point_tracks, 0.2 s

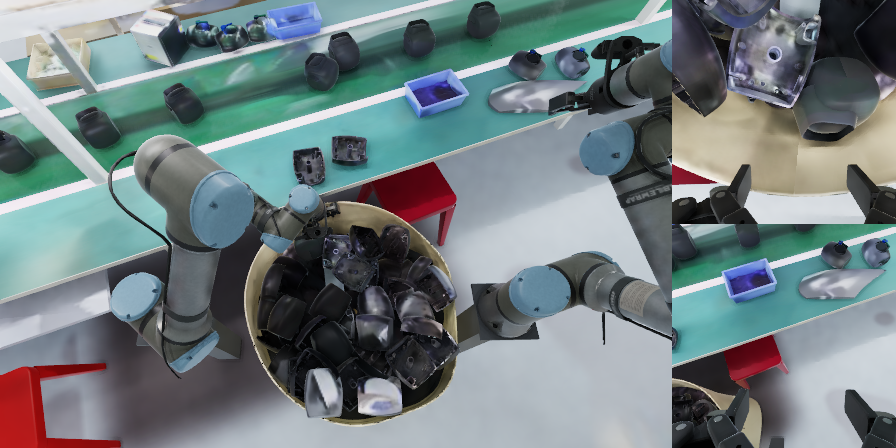R 539 -261 874, -1 -4 100, 100 -1 0, 88. L -56 -22 1285, 9 17 98, -97 23 5, 88. Camera 1098, 0 -43 -90
0: (606.8, 95.4, 0.754)
1: (546.2, 111.4, 0.874)
2: (592.6, 110.9, 0.875)
10: (314.4, 210.5, 1.167)
11: (304.2, 221.4, 1.287)
12: (334.9, 213.9, 1.282)

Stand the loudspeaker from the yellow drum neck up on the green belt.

10: (308.7, 221.0, 1.183)
11: (299.9, 227.5, 1.307)
12: (330.4, 221.4, 1.297)
